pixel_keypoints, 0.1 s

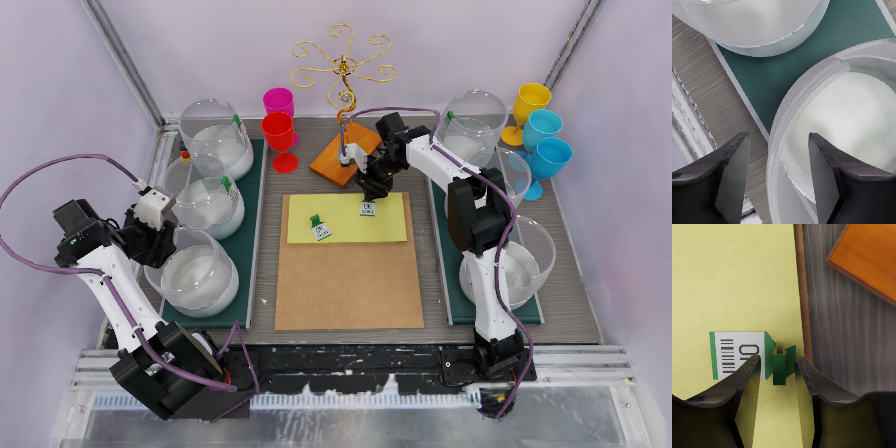R 85 -84 1088, -57 36 74, 9 -86 50, 27. L -369 38 873, 27 -23 93, 87 48 -13, 41. Camera 955, -2 -49 -87

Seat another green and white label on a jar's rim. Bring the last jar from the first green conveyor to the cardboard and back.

R562422500531458506532448494 L286552500333529503325522497
